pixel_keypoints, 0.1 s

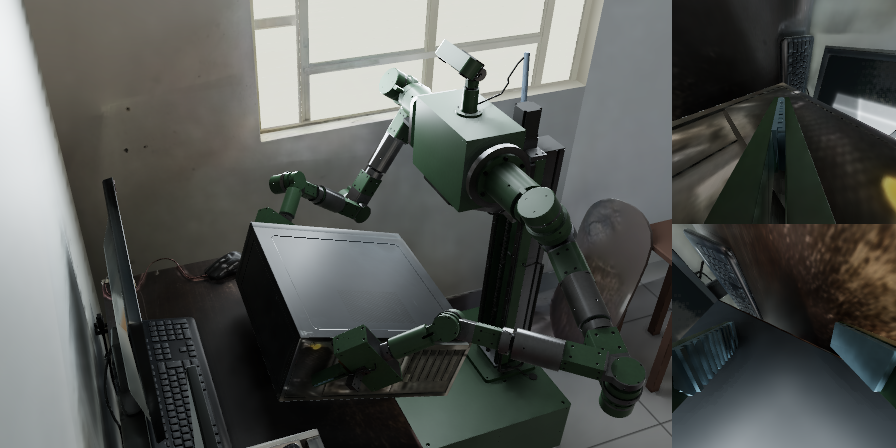R -174 125 1824, -24 87 -44, 67 48 57, 85. L -35 314 1430, -86 41 30, -50 -61 -62, 0. Camera 1201, 0 -83 -56

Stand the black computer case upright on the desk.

R446515503418558498449588499 L534698501479724501484731501
